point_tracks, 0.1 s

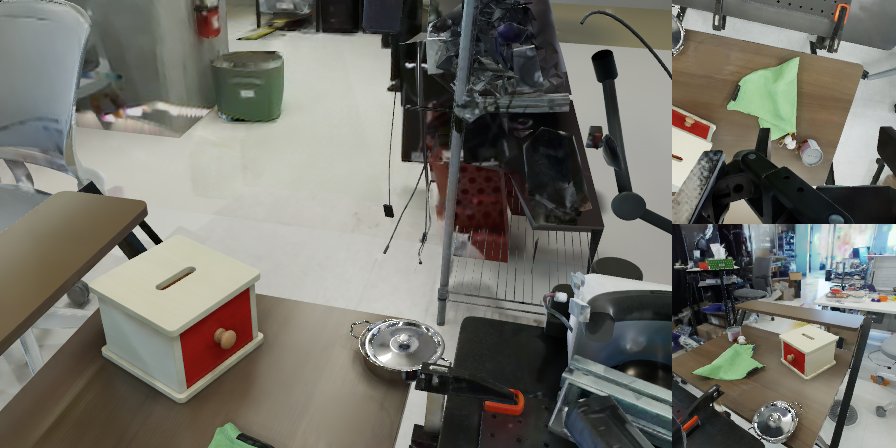R 29 -127 444, -7 93 35, -5 35 -93, 80. Camera 593, 0 -87 -50
0: (400.4, -195.8, 0.402)
1: (380.3, 16.1, 0.491)
2: (382.7, 29.7, 0.397)

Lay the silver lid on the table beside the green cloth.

0: (409.5, -78.1, 0.478)
1: (392.5, 84.0, 0.568)
2: (397.4, 112.2, 0.483)
